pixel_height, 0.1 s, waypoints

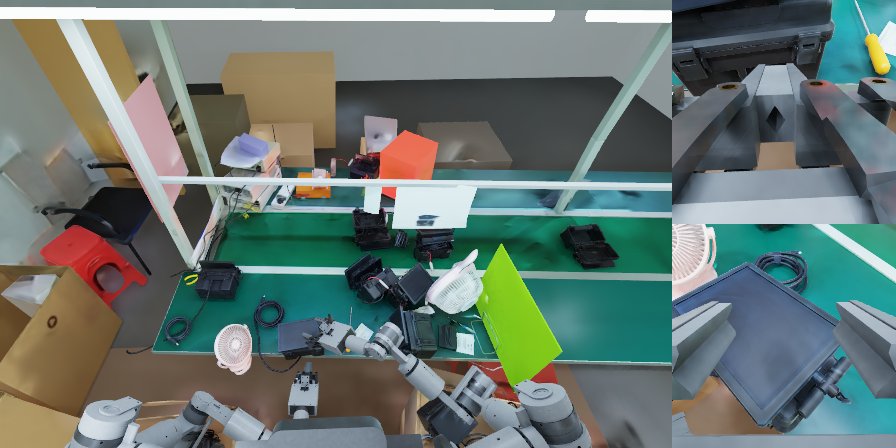R -96 1204 598, -63 58 51, 60 -6 80, 63. L -104 1292 485, 2 52 86, 100 0 -3, 0. Camera 1389, 0 73 69, 100 0 0

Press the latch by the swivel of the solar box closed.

done
